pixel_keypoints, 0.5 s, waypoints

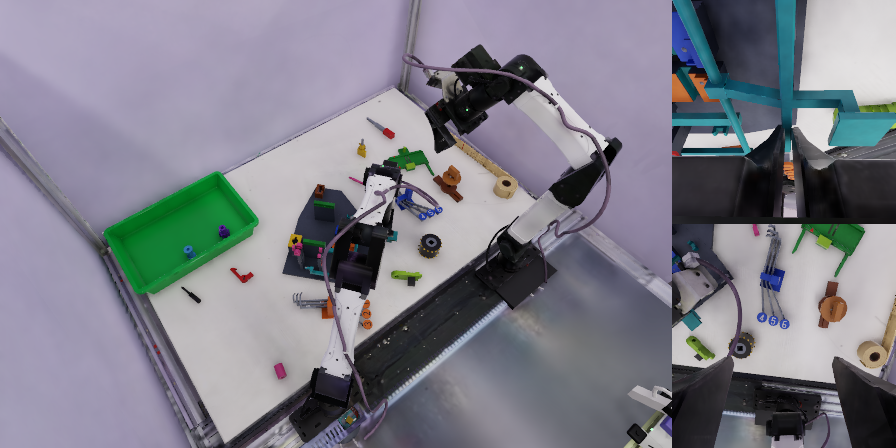R 281 -215 1044, -35 18 92, 73 -56 39, 87. L 105 62 1146, 0 57 82, 98 15 -10, 8. Camera 1055, 0 -55 -83

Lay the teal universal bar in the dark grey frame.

R644341500 L529495506530532506523531505
